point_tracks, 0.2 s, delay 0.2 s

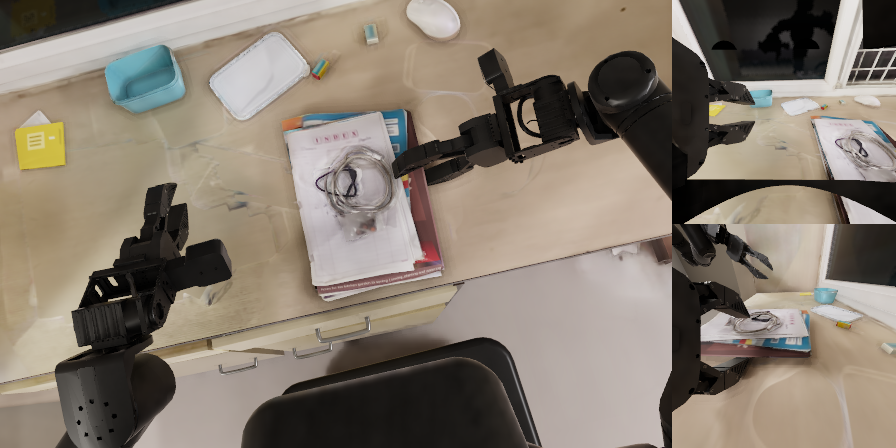R 122 -82 882, -75 31 59, 64 11 76, 78. L -252 -37 800, -8 -62 78, 20 75 62, 34. Camera 879, -12 -26 -96
0: (471.1, 148.2, 0.811)
1: (391.4, 170.5, 0.845)
2: (422.3, 180.7, 0.919)
10: (157.8, 251.9, 0.706)
11: (179.3, 213.7, 0.817)
12: (165.2, 186.1, 0.783)

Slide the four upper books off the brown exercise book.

0: (465.5, 148.5, 0.804)
1: (385.3, 171.0, 0.837)
2: (416.5, 181.3, 0.912)
10: (157.7, 251.9, 0.706)
11: (179.4, 213.9, 0.817)
12: (165.1, 185.9, 0.782)
